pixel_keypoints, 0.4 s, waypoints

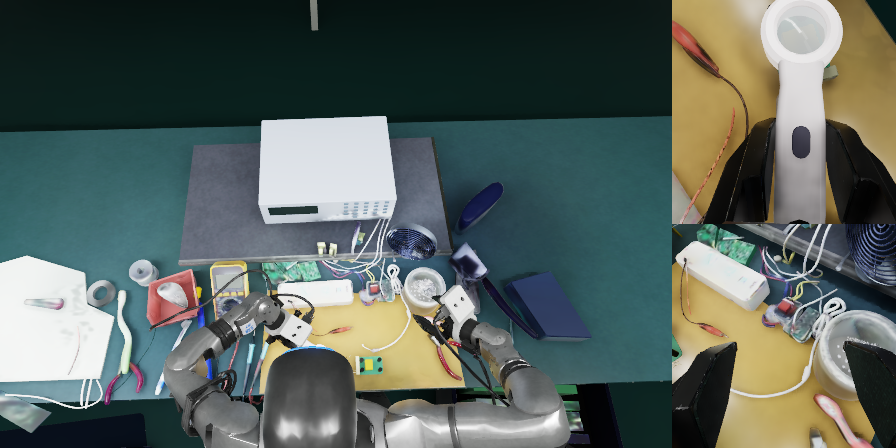R 197 183 889, -60 -25 76, 74 -53 41, 60. L -87 284 990, 47 64 61, -52 76 -39, 26. Camera 1067, 0 -43 -90

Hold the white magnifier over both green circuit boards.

R637663500579642502601610499 L436641498462684503467674492
